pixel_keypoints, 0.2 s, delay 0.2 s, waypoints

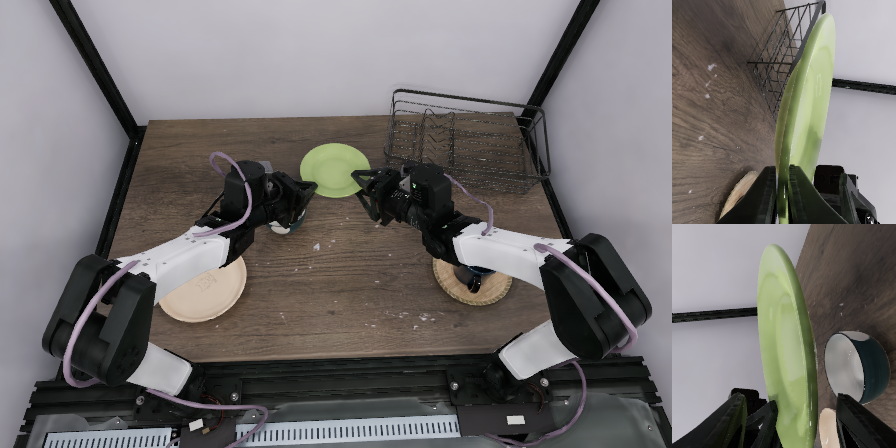R 49 -83 847, -70 -41 59, 20 68 71, 45. L -51 -74 849, 66 -36 66, 25 -72 -64, 5. Camera 860, 1 -54 -84

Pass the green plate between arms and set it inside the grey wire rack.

R568475510520430516524457503 L430473493476438494473449490
